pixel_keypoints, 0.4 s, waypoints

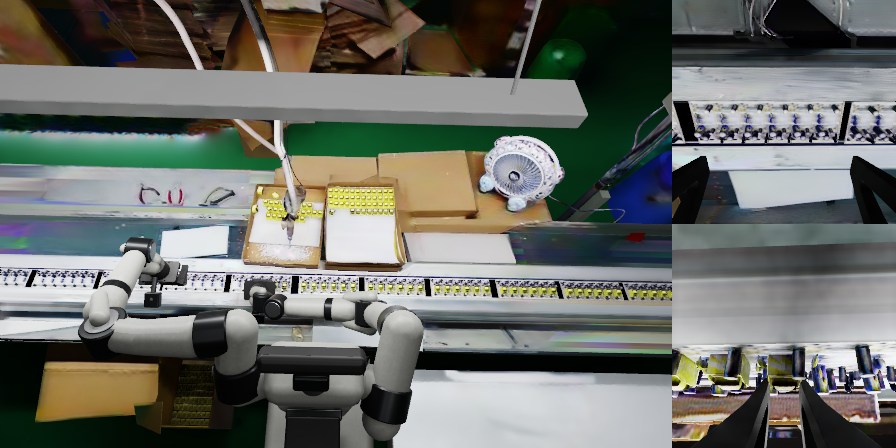R -250 210 1362, 1 -13 99, -100 -6 0, 19. L -521 182 1223, -3 48 88, -100 -3 -2, 89. Camera 1288, 2 -48 -88

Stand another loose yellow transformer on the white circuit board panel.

R422604497437589498423587498 L322564500319585500353586500
